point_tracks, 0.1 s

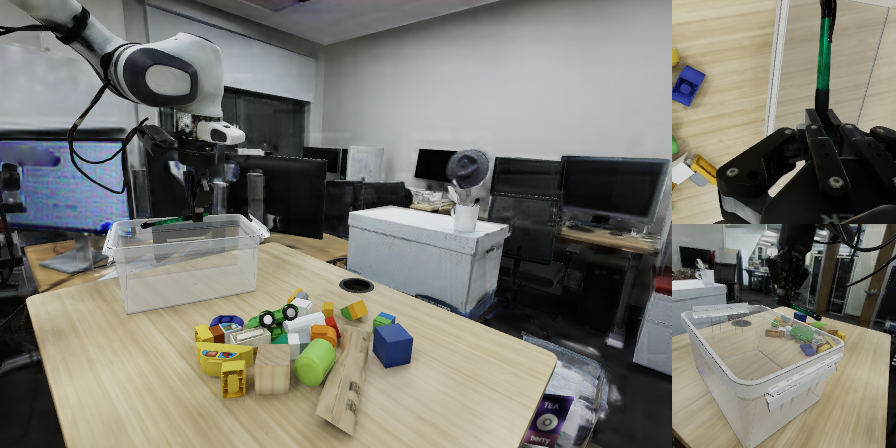R -306 -20 714, -17 92 36, -60 -39 70, 12. Camera 371, 5 -97 -24
0: (197.9, 161.2, 0.671)
1: (198.8, 217.7, 0.702)
2: (194.5, 212.4, 0.725)

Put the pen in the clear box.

0: (189.7, 179.8, 0.738)
1: (186.4, 229.3, 0.772)
2: (184.8, 225.8, 0.786)
